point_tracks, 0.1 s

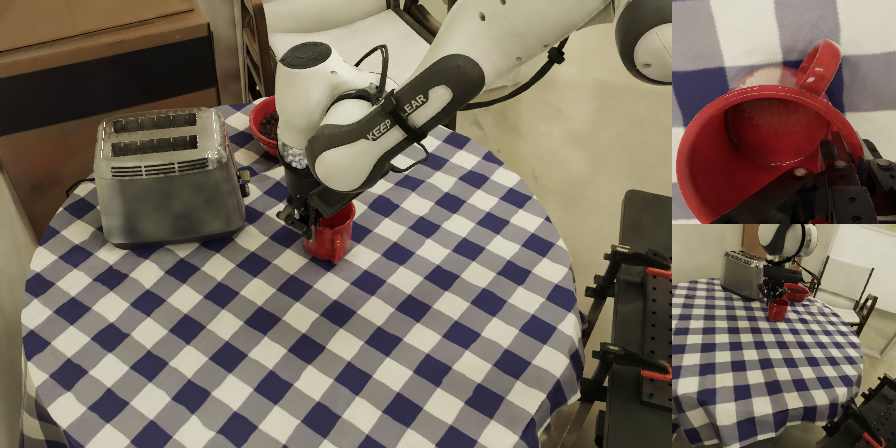R -41 14 1197, 0 69 72, -70 52 -50, 4. Camera 933, 0 -69 -72
0: (309.1, 178.6, 1.110)
1: (316.2, 228.6, 1.203)
2: (305.6, 236.4, 1.190)

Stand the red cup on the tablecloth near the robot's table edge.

0: (310.5, 164.0, 1.087)
1: (316.7, 216.9, 1.178)
2: (307.9, 223.3, 1.168)
